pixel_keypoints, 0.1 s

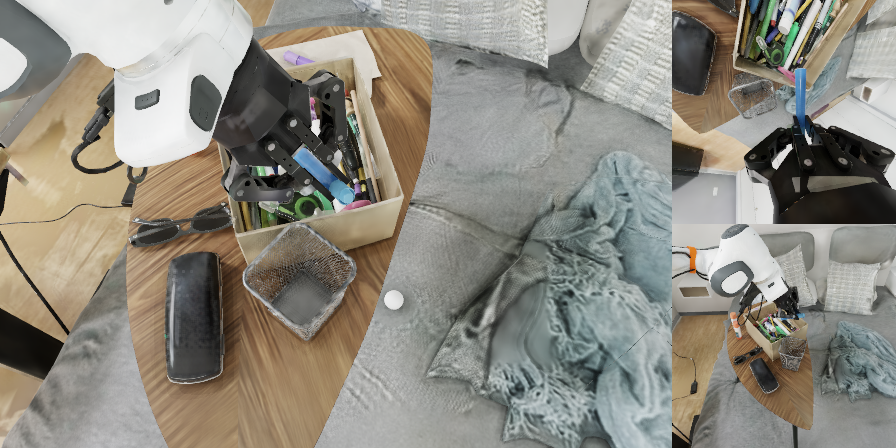R -7 -40 500, 50 43 75, 68 -73 -3, 16. Camera 648, 0 -45 -89

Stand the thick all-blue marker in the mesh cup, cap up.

R383345501473483465486456471
